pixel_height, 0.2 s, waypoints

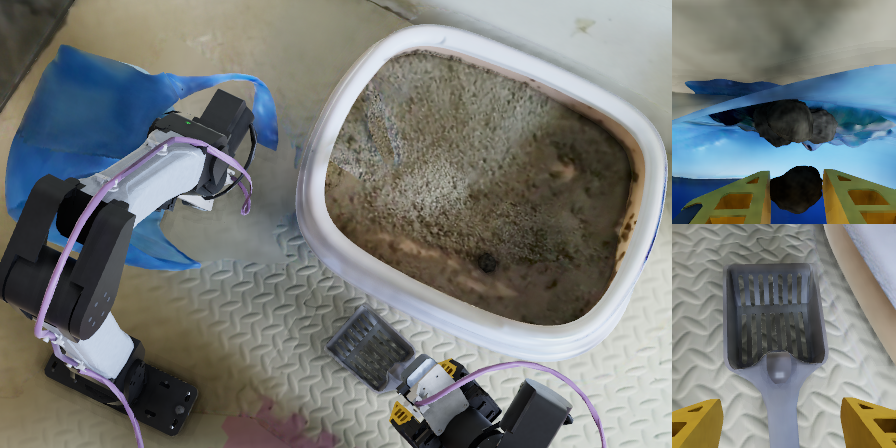R 105 1060 71, -46 69 56, 72 -7 69, 55. L -281 1088 367, -67 71 24, -20 14 -97, 21. Camera 1136, 0 97 26, 100 0 0

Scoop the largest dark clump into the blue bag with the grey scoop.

R421401081508491512501 L131172048500500500496
